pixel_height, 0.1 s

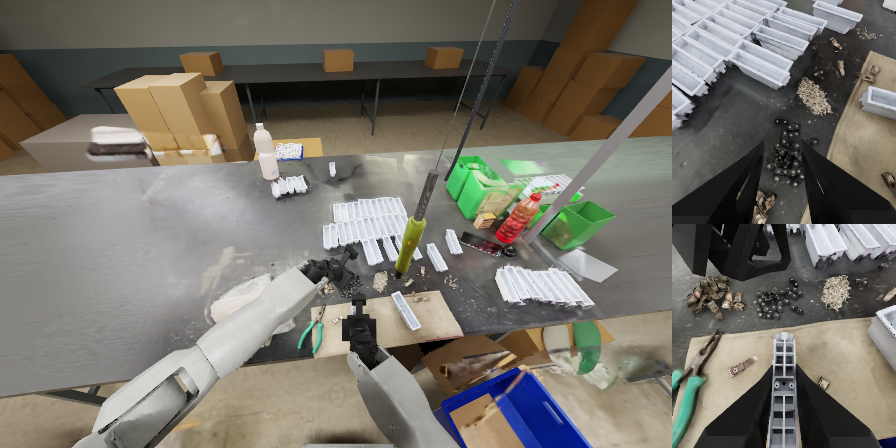R 67 756 318, 0 70 71, 100 -1 0, 24. L 48 726 469, 55 71 44, 64 -1 -77, 42. Base. Camera 804, 0 70 71, 100 0 0

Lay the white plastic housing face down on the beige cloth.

R356318045500501501476 L349274080500500500501 B500500500
